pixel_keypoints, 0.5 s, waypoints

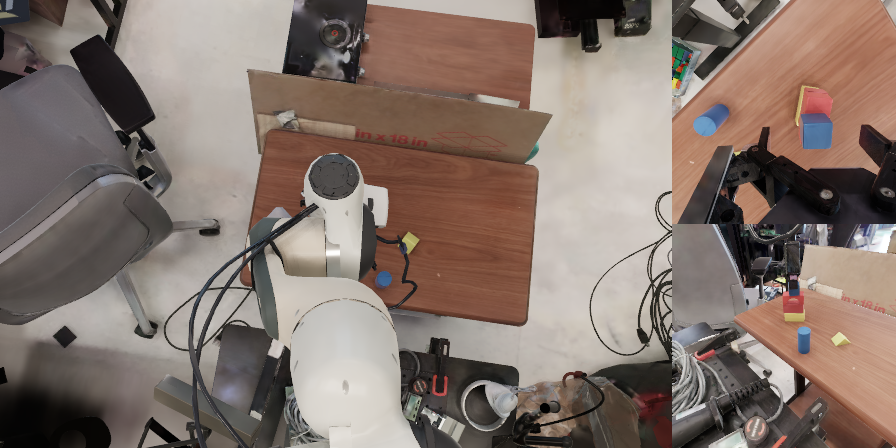R -5 7 1140, -1 21 98, -67 -73 15, 88. Camera 1239, 0 -21 -98

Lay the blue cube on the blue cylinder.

R497481508516533507480472508
